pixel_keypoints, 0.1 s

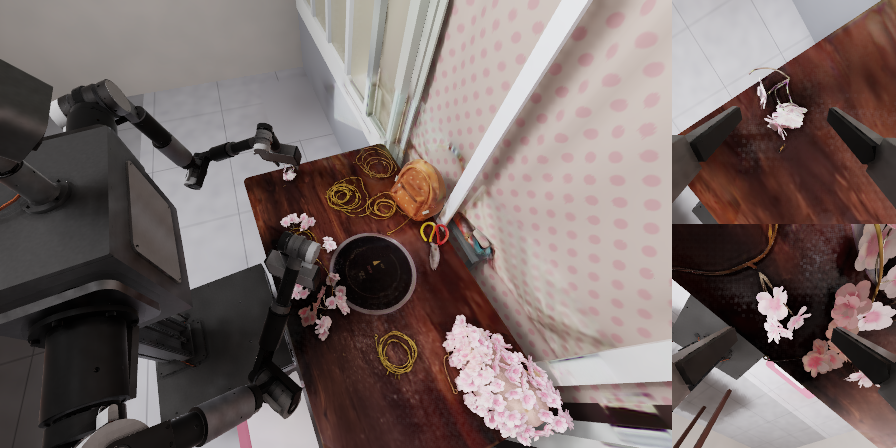R -126 197 923, -2 53 85, 93 31 -17, 82. L -207 -247 1205, 8 21 97, 97 19 -13, 77. Camera 971, 0 -52 -85

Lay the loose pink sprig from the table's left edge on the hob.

R458569500447581501477599499 L444399512462420511443415510
